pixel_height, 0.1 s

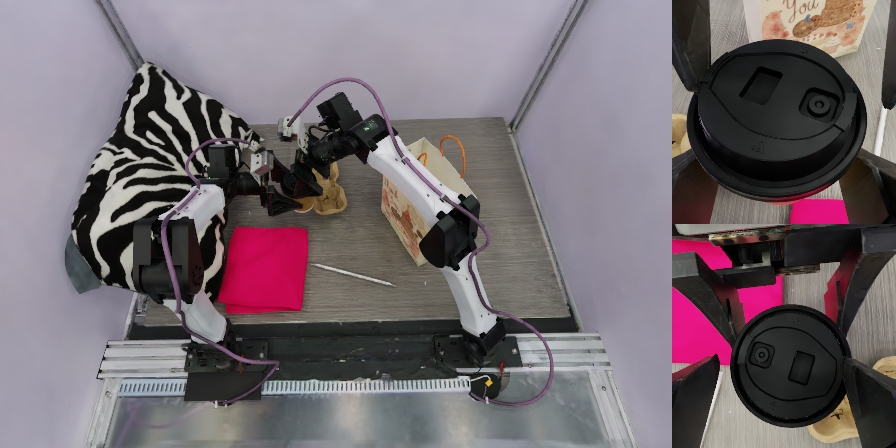R -112 706 533, -83 55 -1, 2 4 100, 86. L -123 767 538, 99 11 9, 10 -1 -100, 77. Camera 952, -3 87 50, 100 3 0

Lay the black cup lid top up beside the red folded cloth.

R299176249504501502501 L297191185500500500497
